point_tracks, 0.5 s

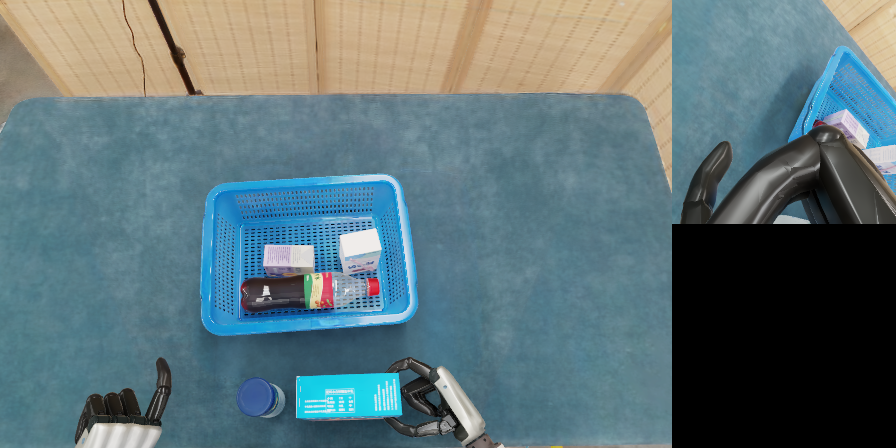R 77 260 687, -94 -14 -31, -1 -91 42, 47, tips -34 89 115, -50 129 130, -45 78 79, -57 79 65, -69 78 49. L -263 212 614, 4 -44 90, 70 -63 -34, 84, tips 19 77 133, 33 148 137, 36 77 86, 48 79 70, 62 79 57. Camera 842, 0 -39 -92
0: (457.4, 401.2, 0.724)
1: (388.9, 424.0, 0.673)
2: (386.6, 376.1, 0.701)
3: (-0.034, 0.089, 0.115)
4: (-0.050, 0.129, 0.130)
5: (-0.045, 0.078, 0.079)
6: (-0.057, 0.079, 0.065)
7: (-0.069, 0.078, 0.049)
10: (91.0, 466.7, 0.507)
11: (160.0, 363.3, 0.597)
12: (116.4, 403.6, 0.632)
13: (0.019, 0.077, 0.133)
14: (0.033, 0.148, 0.137)
15: (0.036, 0.077, 0.086)
16: (0.048, 0.079, 0.070)
17: (0.062, 0.079, 0.057)

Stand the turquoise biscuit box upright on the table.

0: (447.9, 402.0, 0.741)
1: (381.0, 408.0, 0.696)
2: (380.5, 393.8, 0.704)
10: (91.1, 466.7, 0.507)
11: (161.4, 362.2, 0.596)
12: (115.3, 404.6, 0.633)
13: (0.019, 0.078, 0.132)
